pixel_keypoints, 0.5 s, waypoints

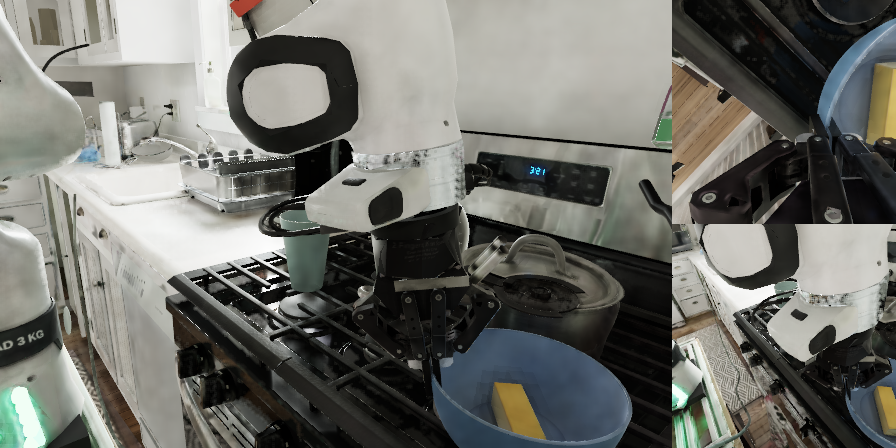R 89 143 451, 15 95 28, 98 -11 -14, 5. Camera 379, 0 -96 -28

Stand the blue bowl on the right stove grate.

R582583521587759513608756514
